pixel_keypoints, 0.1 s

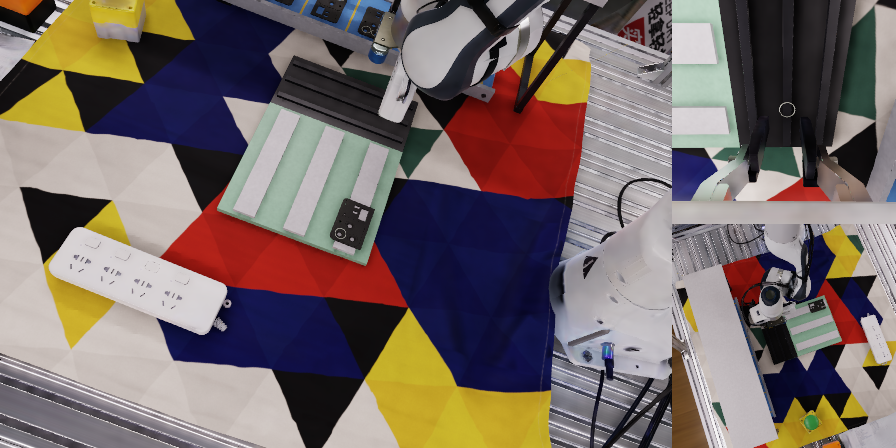R 88 -195 918, -20 44 88, 30 -82 48, 26. Camera 743, 18 -45 -87

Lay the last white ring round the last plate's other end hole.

R569251521544344517552311519
